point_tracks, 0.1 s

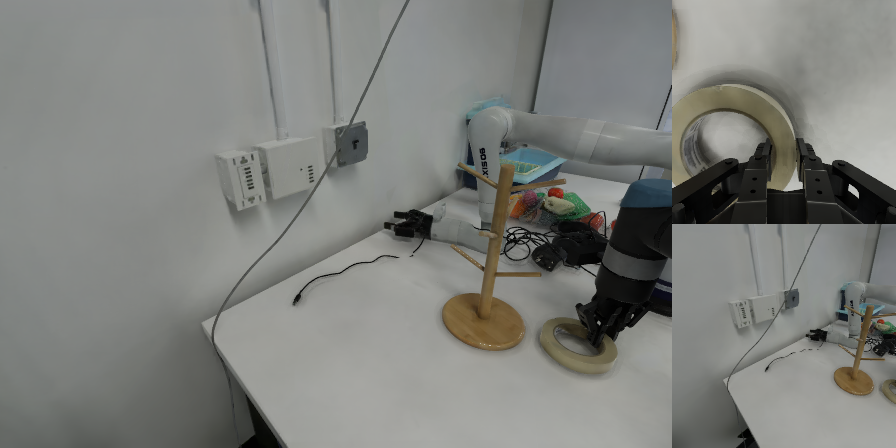R 503 211 620, 7 89 45, 99 -11 8, 20. Camera 532, -7 -89 -45
0: (622.8, 284.5, 0.567)
1: (592.5, 337.5, 0.619)
2: (612.1, 334.5, 0.622)

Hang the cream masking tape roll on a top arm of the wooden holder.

0: (623.3, 284.1, 0.565)
1: (597.8, 336.3, 0.619)
2: (607.6, 334.8, 0.620)
